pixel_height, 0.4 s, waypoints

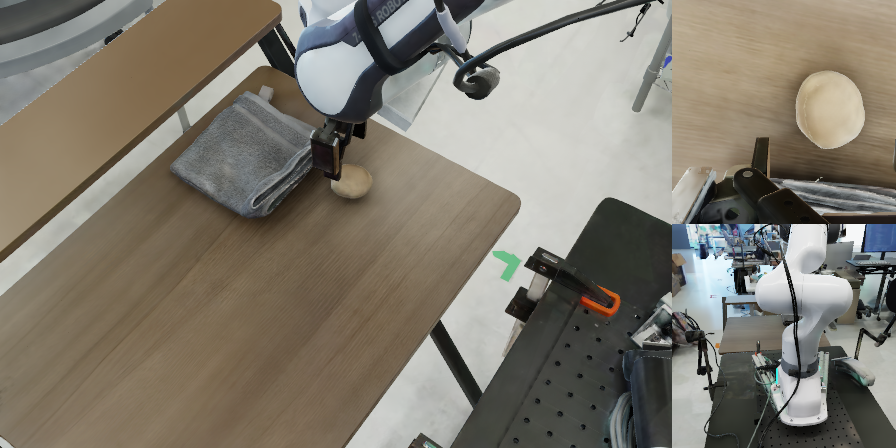R 13 785 674, 0 100 0, -42 0 -91, 75. Camera 849, 0 81 58, 100 0 0

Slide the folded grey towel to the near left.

R271134064500500500481
